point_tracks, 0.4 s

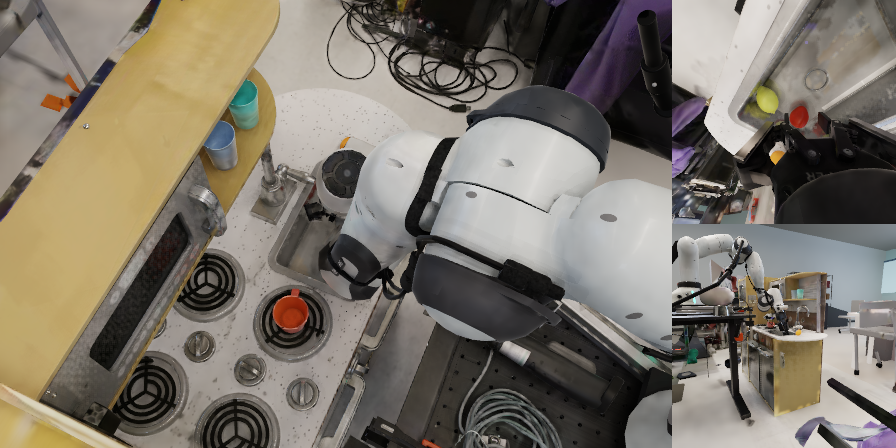R 14 -31 1193, -1 12 99, -94 32 -4, 53. Camera 1045, 0 -45 -89
0: (344.8, 197.0, 1.074)
1: (362.1, 201.0, 1.195)
2: (325.0, 213.7, 1.192)

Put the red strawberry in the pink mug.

0: (342.7, 195.4, 1.111)
1: (359.3, 199.5, 1.231)
2: (323.7, 211.7, 1.228)
